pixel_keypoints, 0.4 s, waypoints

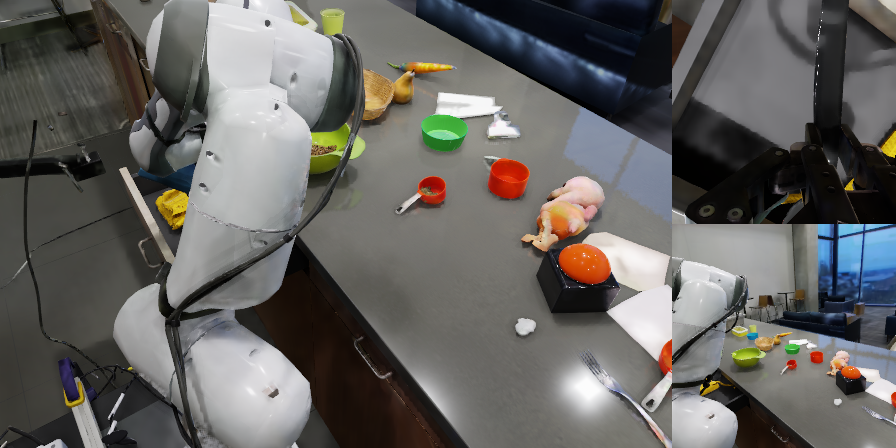R -281 -31 1134, 0 70 71, -89 -32 32, 19. Camera 786, 0 -72 -69

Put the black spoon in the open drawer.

R372467574384526569378521564
